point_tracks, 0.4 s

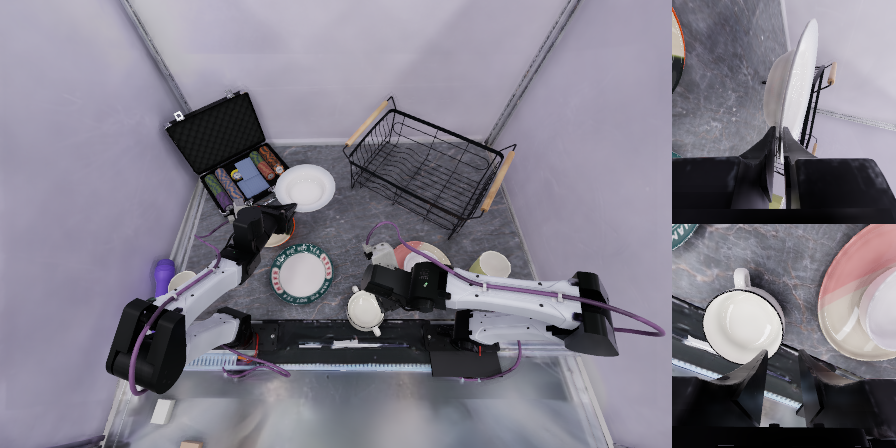R 132 193 743, -16 11 98, 90 -38 20, 34. L -130 -51 826, 25 -61 75, 12 -75 -66, 6. Camera 851, -3 -49 -87
0: (403.7, 304.0, 0.625)
1: (376.7, 300.9, 0.737)
2: (394.3, 292.2, 0.748)
10: (275.0, 232.7, 0.736)
11: (292.0, 203.4, 0.818)
12: (291.8, 210.2, 0.834)

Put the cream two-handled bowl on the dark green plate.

0: (404.5, 304.3, 0.625)
1: (377.7, 301.8, 0.738)
2: (395.7, 292.8, 0.748)
10: (275.0, 232.8, 0.737)
11: (291.9, 204.2, 0.820)
12: (291.8, 209.5, 0.833)
